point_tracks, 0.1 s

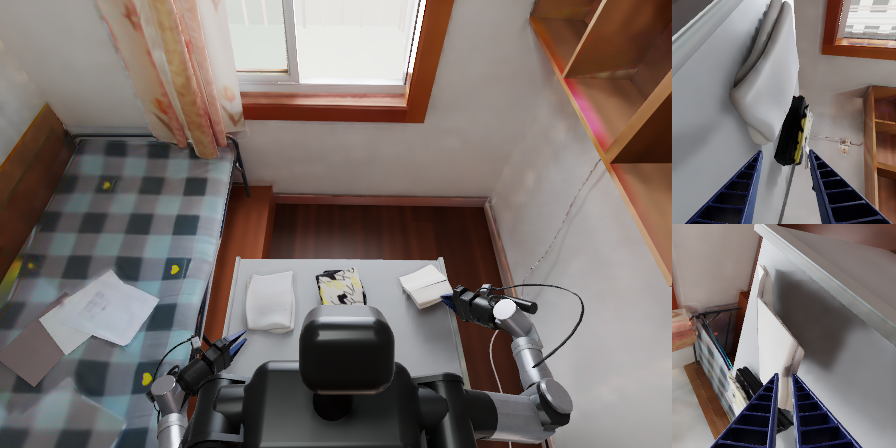R 372 257 1333, -41 -10 91, 37 89 26, 14. L -308 372 1282, 55 -47 69, 11 -78 -61, 46. Camera 1355, 1 -56 -83
0: (468.8, 308.7, 1.224)
1: (442.3, 294.3, 1.328)
2: (445.2, 302.6, 1.337)
10: (215.8, 361.8, 1.198)
11: (243.1, 330.0, 1.262)
12: (243.8, 341.9, 1.302)

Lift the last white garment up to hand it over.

0: (469.6, 297.7, 1.190)
1: (441.7, 284.0, 1.292)
2: (443.1, 289.0, 1.299)
10: (215.8, 361.9, 1.199)
11: (243.1, 330.1, 1.262)
12: (243.8, 341.9, 1.302)
